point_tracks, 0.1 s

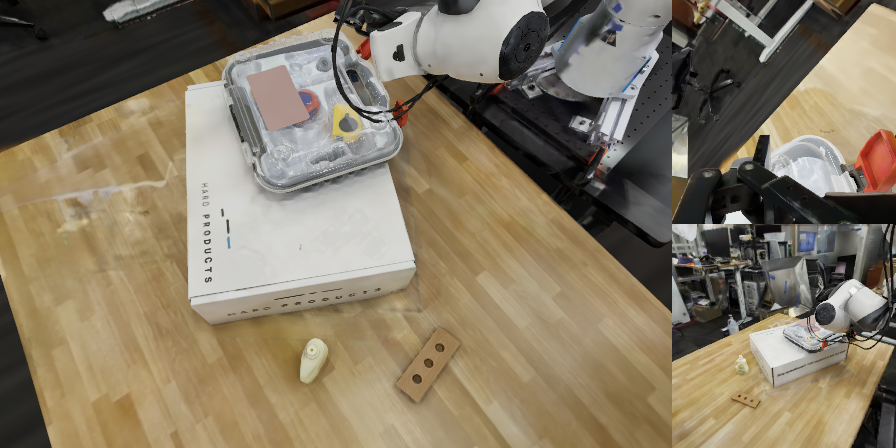R 35 -334 693, -49 -41 77, 75 25 62, 85. Camera 650, 0 -45 -89
0: (398.5, 35.6, 0.601)
1: (333.5, 14.9, 0.661)
2: (376.9, 47.6, 0.726)

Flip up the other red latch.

0: (388.7, 20.2, 0.585)
1: (324.2, 24.8, 0.667)
2: (377.4, 40.9, 0.713)
